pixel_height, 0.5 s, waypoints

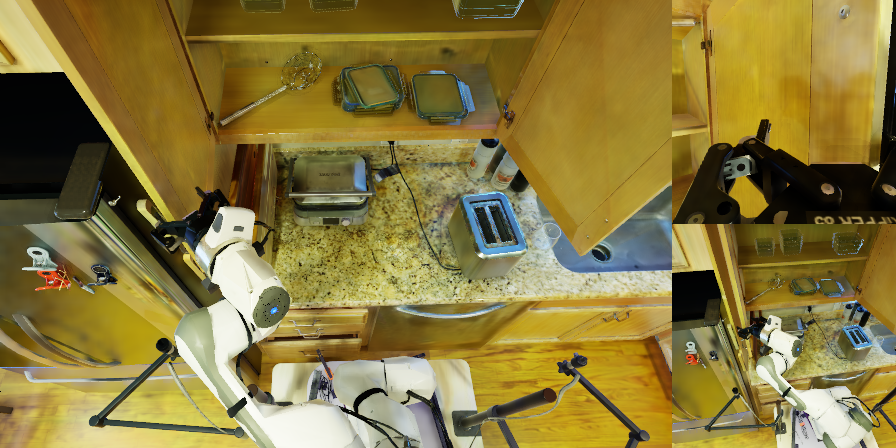R -319 687 453, -65 23 72, -75 -1 -67, 83. Camera 1414, 0 86 51, 100 0 0

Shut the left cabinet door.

R233199716498511498500
